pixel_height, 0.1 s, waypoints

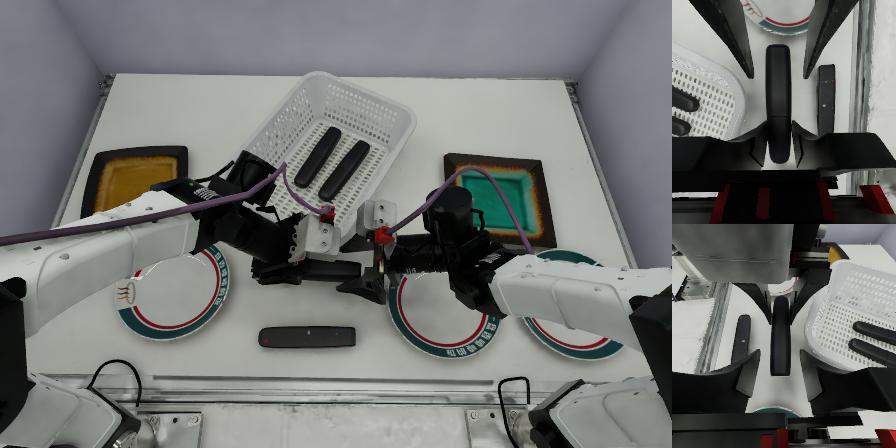R 19 602 242, -95 31 7, 7 0 100, 61. L -56 624 250, 65 75 -5, -8 1 -100, 35. Camera 707, 1 88 47, 100 -1 0

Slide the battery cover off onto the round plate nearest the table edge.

R343268098501501500500 L299267083500500500466
